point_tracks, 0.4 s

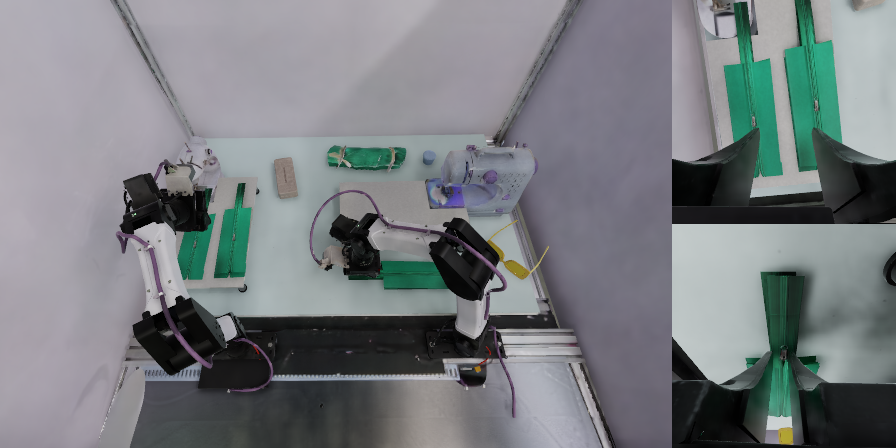R 106 143 994, -1 52 85, 0 -85 52, 16. L -369 -15 890, 7 -22 97, 100 5 -6, 54. Camera 958, -2 -51 -86
0: (376.5, 254.0, 0.891)
1: (372.1, 277.8, 0.984)
2: (371.4, 266.5, 1.003)
10: (172.1, 229.1, 0.773)
11: (210.5, 219.3, 0.888)
12: (183.6, 217.8, 0.893)

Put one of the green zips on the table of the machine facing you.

0: (376.3, 252.8, 0.889)
1: (371.8, 274.5, 0.986)
2: (371.4, 267.6, 0.997)
10: (172.2, 229.1, 0.773)
11: (210.6, 219.2, 0.888)
12: (183.6, 217.8, 0.893)
